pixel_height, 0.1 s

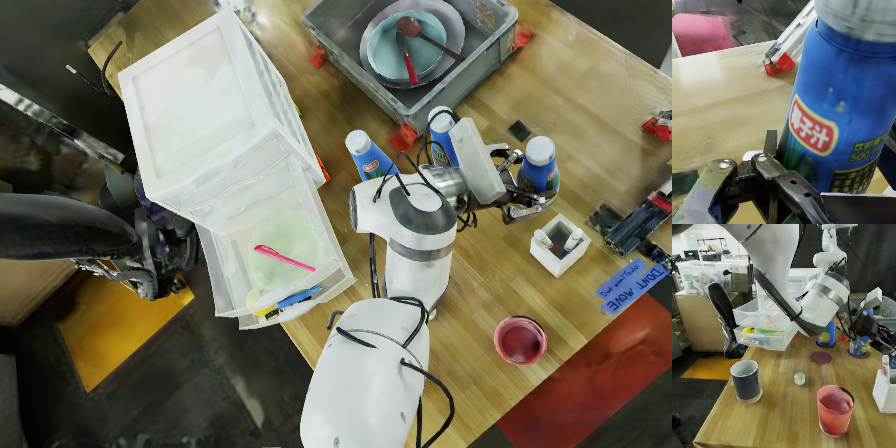R 75 860 339, 84 47 26, 28 1 -96, 67. Camera 979, -32 90 30, 94 33 0

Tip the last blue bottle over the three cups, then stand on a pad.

R518188168498507501460
